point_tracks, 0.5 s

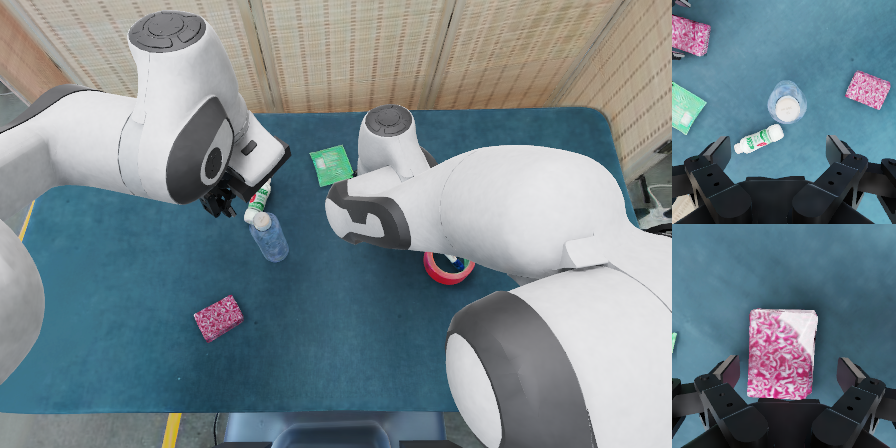R 91 -30 887, 4 38 93, 59 74 -33, 85. L -146 -54 666, 3 38 92, -62 73 -28, 85. Camera 843, -3 -38 -92
0: (379.9, 185.4, 0.776)
1: (362.3, 193.8, 0.904)
2: (391.5, 227.9, 0.870)
10: (229.7, 152.9, 0.555)
11: (227.6, 214.6, 0.651)
12: (270.0, 170.1, 0.681)

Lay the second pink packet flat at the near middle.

0: (379.6, 183.9, 0.785)
1: (361.6, 192.4, 0.913)
2: (390.6, 226.2, 0.879)
10: (229.7, 152.8, 0.555)
11: (227.5, 214.6, 0.651)
12: (269.9, 170.2, 0.681)
